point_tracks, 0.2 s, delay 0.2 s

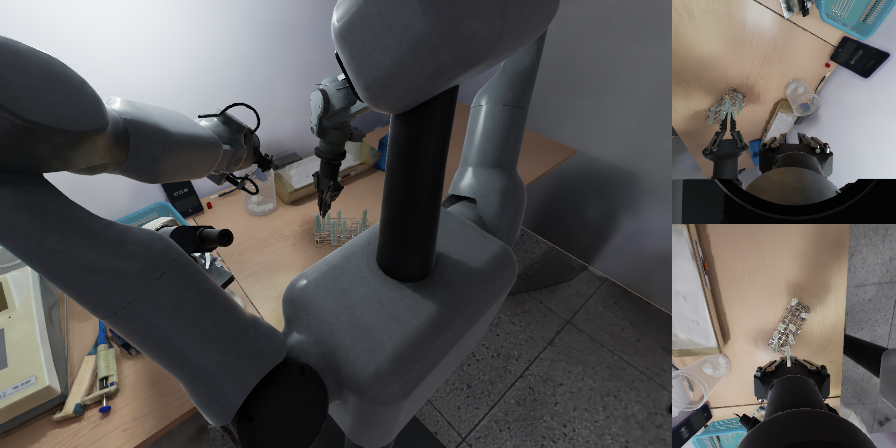R -36 -27 924, -14 79 60, 55 57 -61, 10. L -176 -162 878, 11 -5 99, -84 -54 7, 28. Camera 733, 0 -73 -69
0: (328.5, 175.5, 0.851)
1: (319.9, 211.2, 0.933)
2: (325.7, 217.3, 0.914)
10: (250.5, 153.7, 0.759)
11: (259.7, 155.9, 0.880)
12: (275.1, 165.6, 0.876)

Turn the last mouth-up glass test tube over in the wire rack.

0: (325.4, 153.8, 0.843)
1: (314.0, 193.7, 0.913)
2: (317.1, 197.6, 0.900)
10: (250.4, 153.6, 0.759)
11: (259.3, 155.6, 0.879)
12: (274.9, 165.6, 0.876)
